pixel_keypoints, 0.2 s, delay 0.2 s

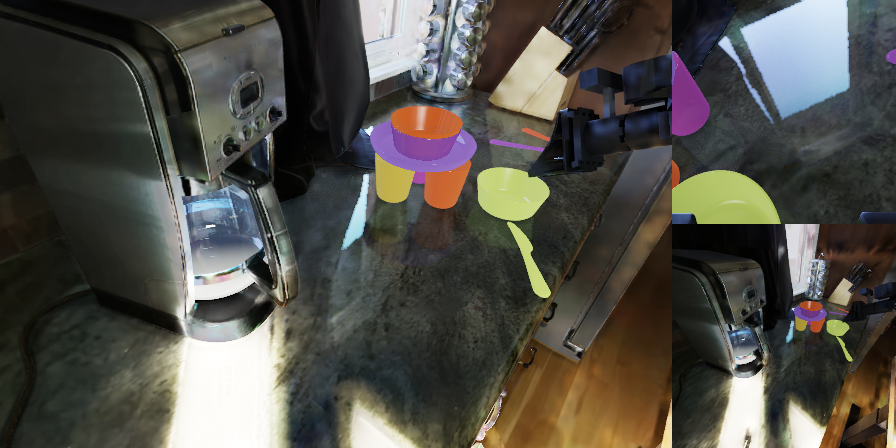R 365 -91 721, -55 2 83, 83 -7 55, 26. Camera 411, 2 -80 -60

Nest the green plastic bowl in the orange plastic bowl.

R771414514691425515704426510
